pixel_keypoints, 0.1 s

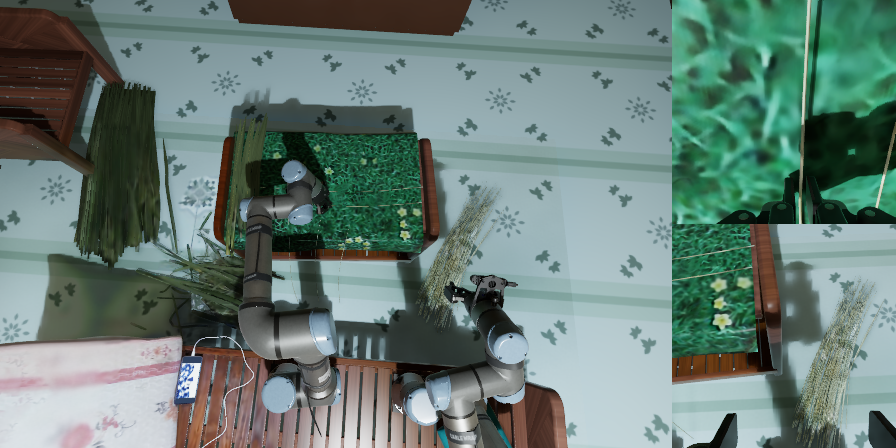R 386 183 1048, 6 -24 97, 99 10 -3, 88. L -28 -76 1374, 34 29 89, 7 -96 28, 12. Camera 1497, 0 -28 -96

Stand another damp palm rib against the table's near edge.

L481454502493467501493475503
